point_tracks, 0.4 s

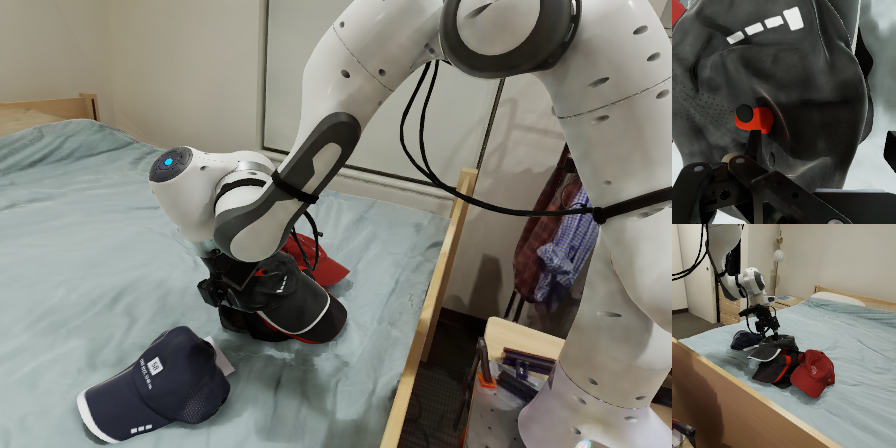R -196 130 806, 11 63 77, -46 72 -52, 88. Camera 578, 10 -90 -42
0: (223.0, 253.8, 0.713)
1: (256.7, 266.3, 0.834)
2: (226.4, 307.9, 0.778)

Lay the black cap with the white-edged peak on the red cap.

0: (223.8, 252.1, 0.709)
1: (257.6, 264.9, 0.830)
2: (227.1, 306.7, 0.774)
